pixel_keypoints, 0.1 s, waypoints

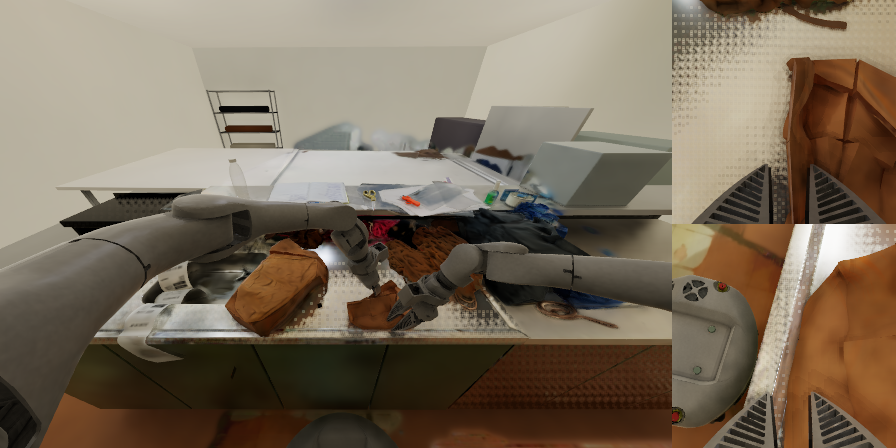R 193 336 635, -42 75 51, -23 -64 73, 25. L 145 253 724, 32 67 67, 54 45 -71, 25. Base. Camera 661, 0 -84 -54

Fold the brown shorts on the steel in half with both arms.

R579621508560662501553636513 L531575501542605495532590506 B500500500
